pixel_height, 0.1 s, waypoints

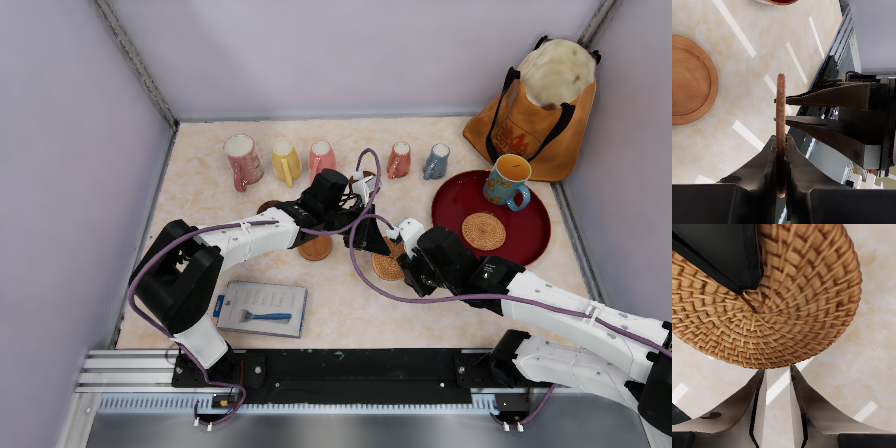R 135 772 293, -45 76 47, 74 2 67, 19. L 80 722 339, 88 47 -1, 42 -80 -42, 6. Camera 855, -3 87 49, 100 4 0

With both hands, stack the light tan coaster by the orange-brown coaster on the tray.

R424265086506483503499 L408244132493497498494
